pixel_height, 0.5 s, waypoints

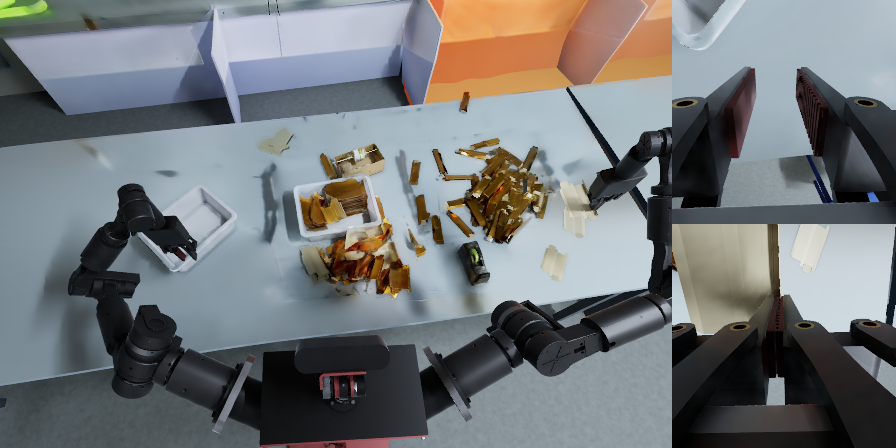R 792 955 586, 30 94 14, 94 -32 10, 1. L -474 1082 473, 2 100 0, 100 -2 6, 29. Camera 1313, 0 88 48, 100 0 0

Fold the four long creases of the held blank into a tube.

R588156484531530487499 L189256230500500501501
